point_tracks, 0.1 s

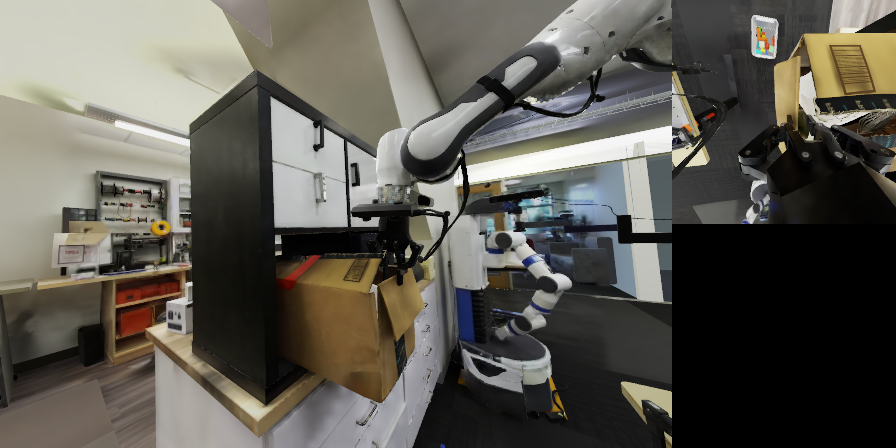R 137 131 510, -1 100 0, -79 -1 61, 31. Camera 370, -5 -100 5
0: (393.6, 228.7, 0.509)
1: (403.3, 280.5, 0.494)
2: (383.1, 276.8, 0.525)

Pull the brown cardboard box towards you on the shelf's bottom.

0: (390.9, 207.4, 0.527)
1: (398.6, 256.9, 0.511)
2: (379.8, 254.5, 0.541)
